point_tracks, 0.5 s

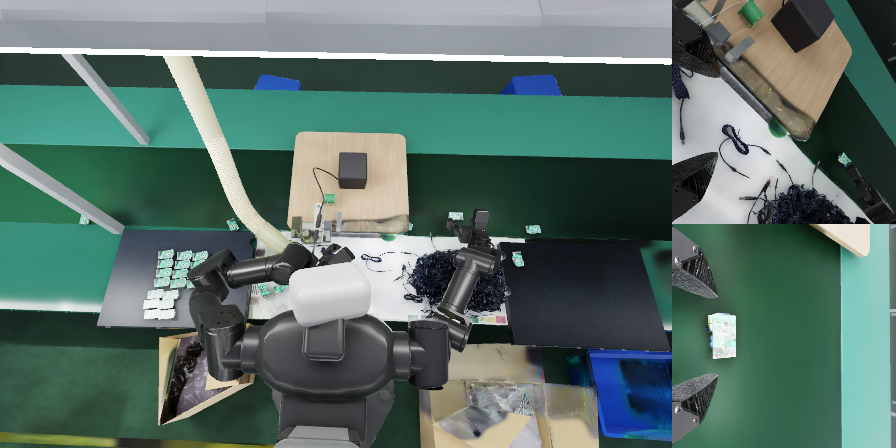R 515 -21 1463, 4 -44 90, 100 3 -3, 76. L 43 113 1232, 45 -25 86, 65 75 -12, 75. Camera 1407, -1 -39 -92
0: (469.1, 232.5, 1.356)
1: (448.8, 218.7, 1.464)
2: (472.0, 219.4, 1.462)
10: (332.5, 268.7, 1.130)
11: (357.3, 267.0, 1.227)
12: (339.6, 246.1, 1.238)

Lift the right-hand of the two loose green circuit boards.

0: (469.1, 232.5, 1.356)
1: (448.7, 218.7, 1.464)
2: (472.1, 219.4, 1.462)
10: (327.1, 273.2, 1.199)
11: (348.0, 261.4, 1.300)
12: (323.0, 255.8, 1.317)
